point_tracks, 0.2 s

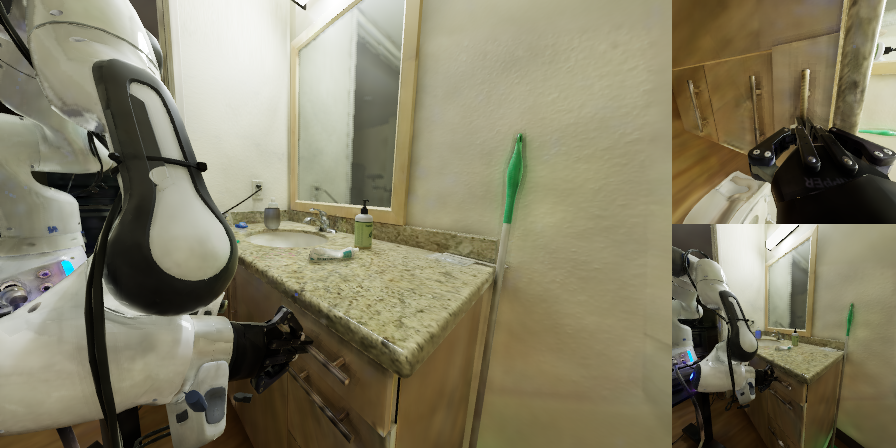R -60 227 405, 58 35 73, 34 -92 16, 13. Camera 202, 3 -99 -14
0: (247.8, 349.4, 0.317)
1: (300.8, 353.1, 0.402)
2: (307.2, 335.5, 0.408)

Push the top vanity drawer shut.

0: (269.1, 343.2, 0.339)
1: (316.9, 341.5, 0.428)
2: (320.2, 331.2, 0.430)
